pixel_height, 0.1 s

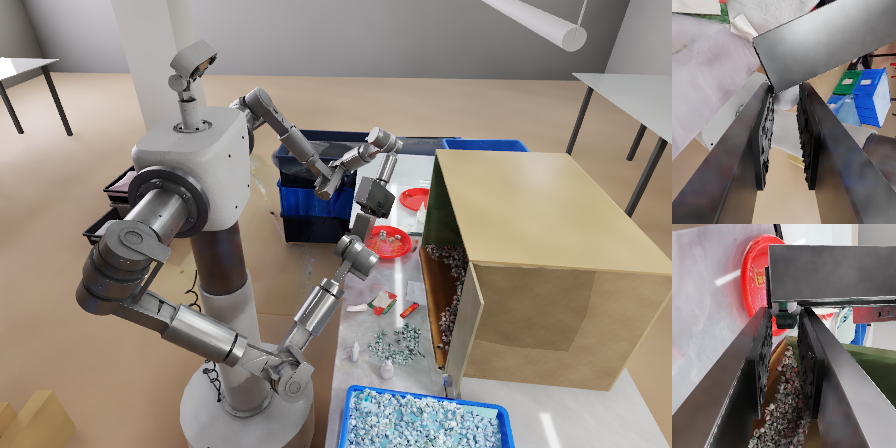R 100 774 1042, 27 53 80, 29 -84 46, 14. L 82 775 1063, -35 71 -61, -53 -69 -49, 12. Base. Camera 967, 0 56 83, 100 0 0

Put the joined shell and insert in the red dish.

R368240193500500500495 L362236192500500500495 B500500500
